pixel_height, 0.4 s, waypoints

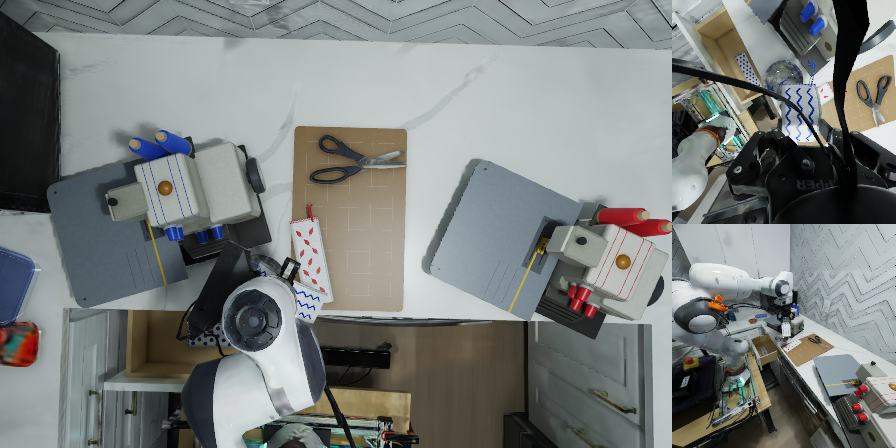R -102 926 -97, -2 100 -1, 45 2 89, 65. Camera 1147, 0 100 3, 100 0 0

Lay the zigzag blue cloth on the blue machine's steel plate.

R207309257502430498460
